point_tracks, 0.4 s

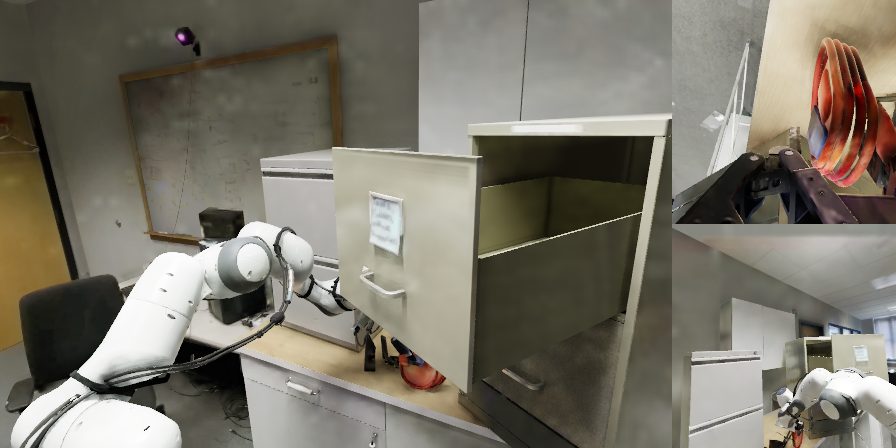R 228 383 1103, 49 87 6, 32 -25 91, 48. Camera 789, -5 -96 -26
0: (393.7, 319.0, 1.096)
1: (411.7, 360.4, 1.072)
2: (414.8, 347.3, 1.134)

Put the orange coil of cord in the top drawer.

0: (395.7, 319.3, 1.103)
1: (414.7, 355.2, 1.103)
2: (415.5, 351.3, 1.121)
